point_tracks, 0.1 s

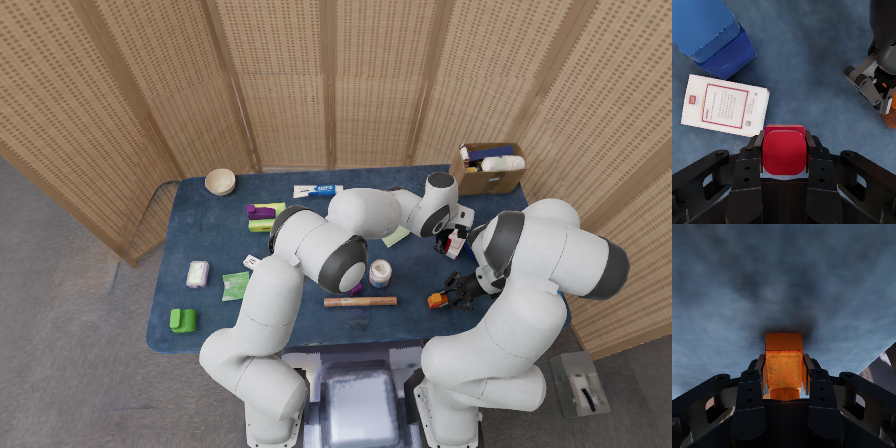R 356 249 1222, -62 49 61, 15 84 -52, 30. L 359 71 1232, 25 58 78, -37 80 -47, 30. Camera 1211, -2 -52 -86
0: (474.6, 285.3, 1.148)
1: (441.4, 292.2, 1.235)
2: (446.0, 306.5, 1.209)
10: (442.8, 224.6, 1.138)
11: (441.8, 251.5, 1.220)
12: (445.3, 239.2, 1.244)

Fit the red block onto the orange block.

0: (474.6, 285.3, 1.148)
1: (442.8, 296.4, 1.227)
2: (444.6, 302.2, 1.217)
10: (431.0, 249.4, 1.084)
11: (433.2, 269.4, 1.177)
12: (432.7, 263.7, 1.188)
